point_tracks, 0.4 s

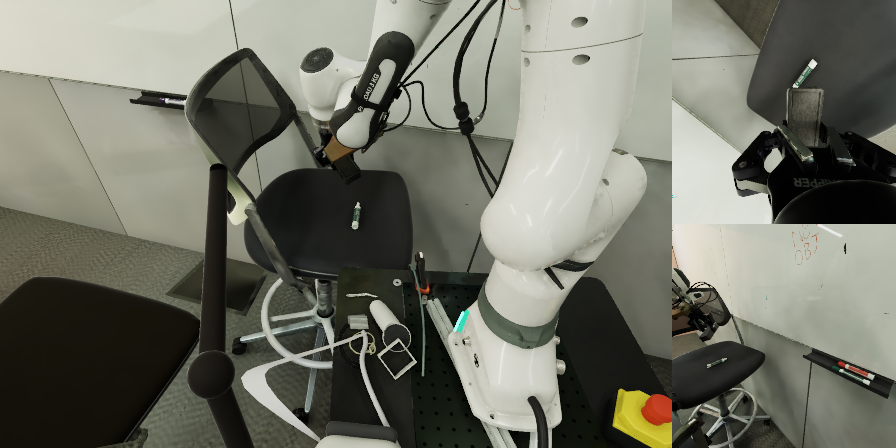R 16 -172 1053, 16 42 89, -85 51 -9, 50. Camera 643, 0 -74 -67
0: (334.8, 133.3, 0.946)
1: (352.8, 154.8, 1.056)
2: (330.9, 167.5, 1.050)

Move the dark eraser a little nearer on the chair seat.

0: (327.8, 148.1, 0.969)
1: (335.9, 180.0, 1.066)
2: (326.4, 184.2, 1.058)
